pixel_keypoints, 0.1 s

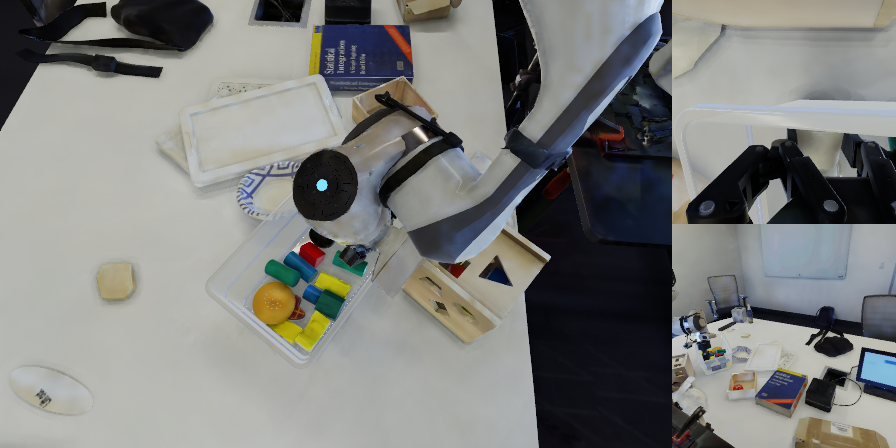R 79 23 678, 28 17 95, -62 79 4, 43. Camera 647, -1 -45 -89

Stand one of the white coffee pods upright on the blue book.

R529502505545511506537526504
